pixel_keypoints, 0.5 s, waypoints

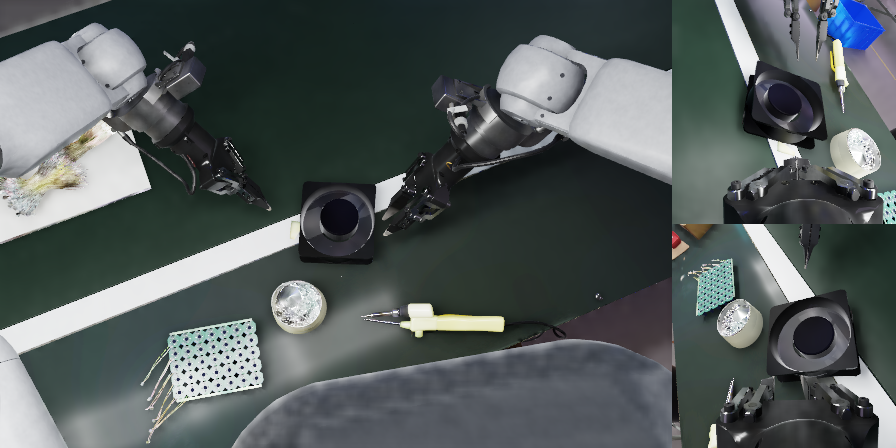R 77 -2 924, -55 57 62, -2 -74 67, 29. L -104 -27 945, 62 57 53, -3 70 -72, 0. Camera 954, 0 -29 -96

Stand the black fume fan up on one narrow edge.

R611412509559506509557474506 L376397499434480499435466499
